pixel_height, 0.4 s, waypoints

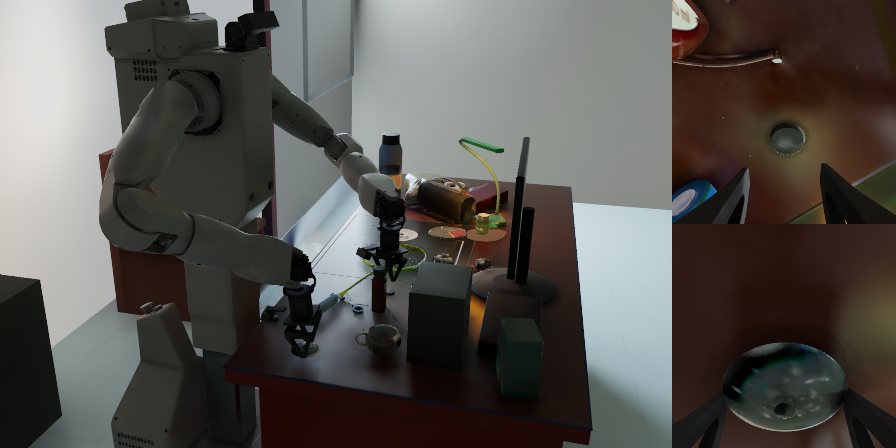R -74 872 1498, 11 99 -3, 24 0 97, 73. L 157 843 1860, 0 100 -1, -51 1 86, 44. Camera 905, 0 34 94, 100 0 0

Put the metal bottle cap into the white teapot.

R307346033500500500497 L391289015501501500501
